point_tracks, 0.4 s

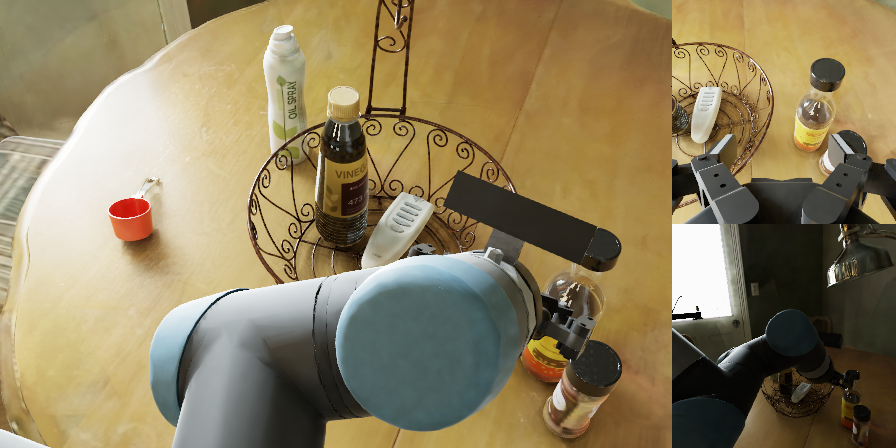R 143 56 572, 36 1 93, 85 40 -34, 80. Camera 675, 0 -65 -76
0: (483.6, 305.3, 0.460)
1: (452.6, 265.4, 0.589)
2: (564.5, 317.0, 0.555)

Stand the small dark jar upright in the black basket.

0: (613.3, 434.1, 0.449)
1: (540.1, 364.2, 0.577)
2: (662.9, 411.5, 0.550)
